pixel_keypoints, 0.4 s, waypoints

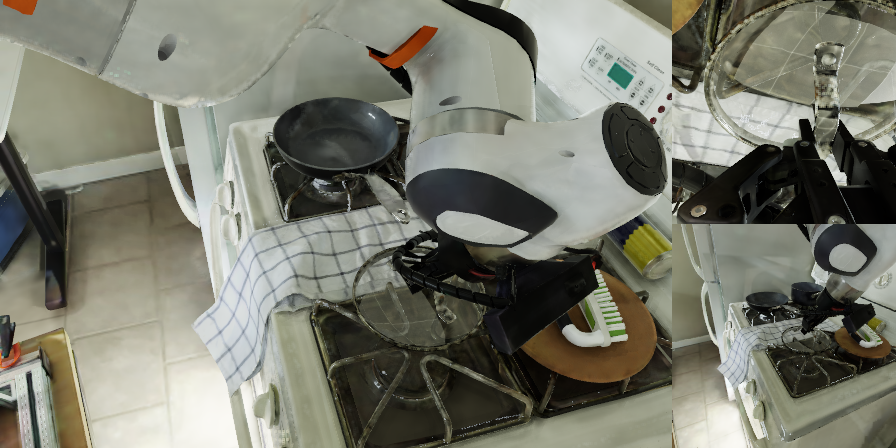R 105 64 688, -29 35 89, -82 39 -42, 20. Camera 603, 0 -73 -69

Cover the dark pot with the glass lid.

R639533479595576476582586488
